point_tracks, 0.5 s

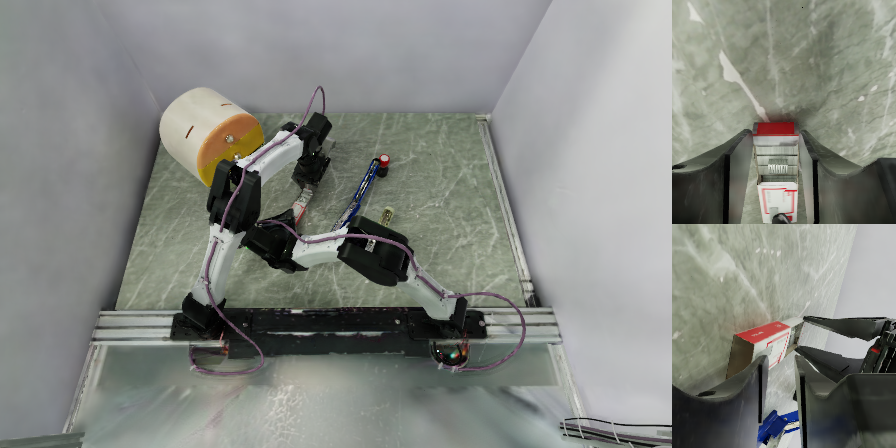R -138 -26 1028, -16 -58 80, -9 -80 -59, 21. L -83 -117 1086, 8 26 96, 91 38 -18, 34. Camera 936, 1 -46 -89
0: (291.4, 240.4, 0.932)
1: (290.2, 220.9, 1.040)
2: (287.9, 209.6, 1.016)
10: (302.6, 170.7, 0.971)
11: (317.1, 189.5, 1.081)
12: (301.7, 183.2, 1.091)

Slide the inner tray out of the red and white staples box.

0: (291.1, 241.0, 0.931)
1: (289.8, 221.6, 1.040)
2: (287.4, 210.2, 1.016)
10: (302.3, 170.7, 0.971)
11: (319.6, 190.6, 1.080)
12: (299.1, 182.3, 1.093)
